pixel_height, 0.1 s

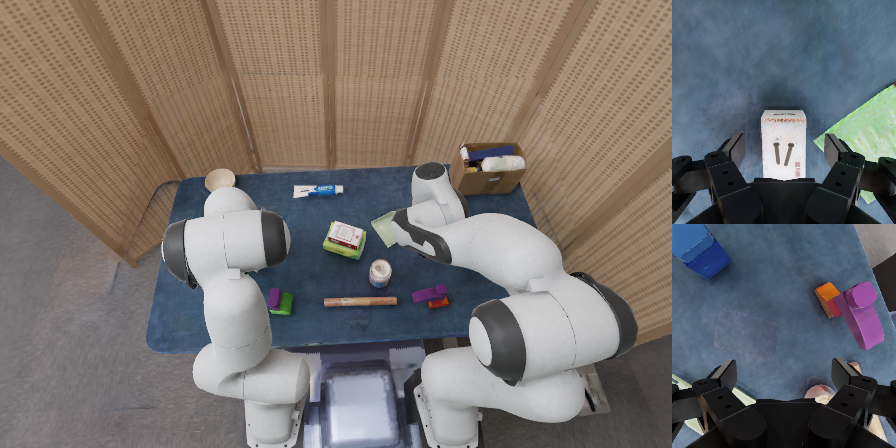R 261 1007 539, 17 98 -6, -34 0 -94, 85. L -321 1183 562, -1 100 0, -49 0 -87, 70. Camera 1211, -2 86 52, 100 2 0

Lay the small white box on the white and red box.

R428243203500500500501 L253262028500500500465
